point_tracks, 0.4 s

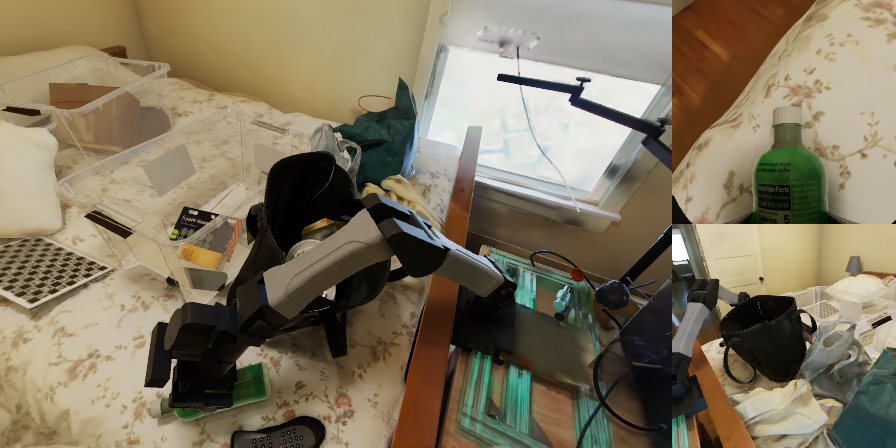R -230 311 600, -60 70 38, -28 -63 72, 58. Camera 677, 6 -77 -63
0: (243.4, 357.0, 0.554)
1: (211.3, 415.1, 0.572)
2: (211.0, 372.6, 0.628)

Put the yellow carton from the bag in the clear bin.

0: (242.7, 355.6, 0.550)
1: (210.5, 419.1, 0.561)
2: (210.2, 367.4, 0.629)
